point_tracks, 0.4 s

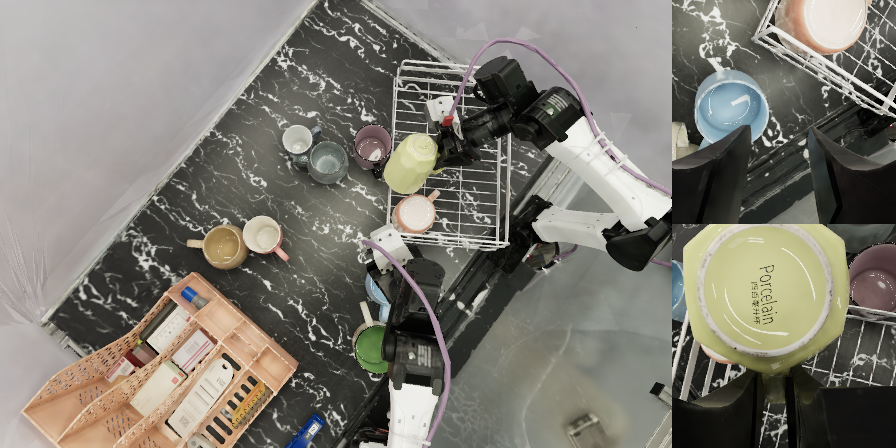R 193 -125 862, -77 33 55, -15 -93 34, 14. L 132 84 833, -2 -51 86, 87 -43 -24, 39. Camera 1057, 0 -13 -99
0: (492.9, 133.6, 0.796)
1: (436.0, 168.0, 0.856)
2: (432.0, 152.9, 0.867)
10: (416.4, 311.2, 0.729)
11: (419.6, 261.9, 0.826)
12: (391.5, 274.5, 0.840)

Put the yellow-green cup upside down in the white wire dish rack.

0: (506.6, 118.8, 0.802)
1: (451.7, 149.6, 0.882)
2: (449.1, 140.4, 0.886)
10: (429.6, 306.2, 0.777)
11: (424.5, 269.1, 0.887)
12: (397.2, 280.5, 0.889)
